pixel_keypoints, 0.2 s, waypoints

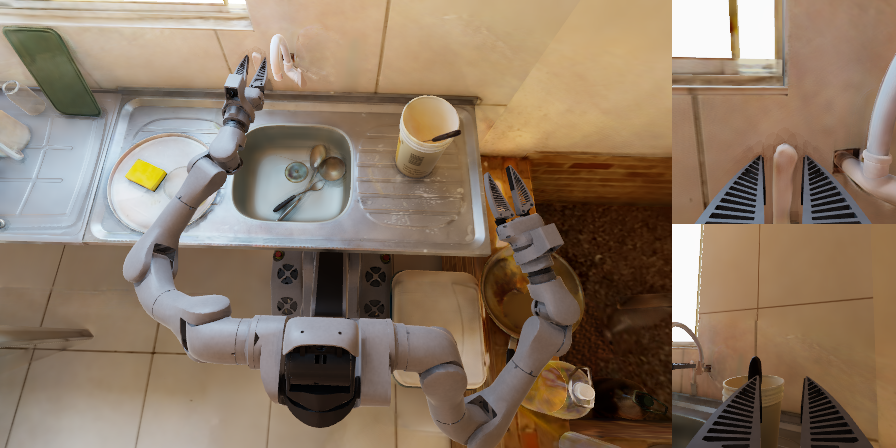R 399 -118 891, -31 -94 16, 95 -30 11, 49. L -236 -476 1073, 14 -90 41, 99 13 -4, 44. Camera 1402, 0 -34 -94

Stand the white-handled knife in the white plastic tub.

R697512483660452499688439500 L412303503430259503412255502
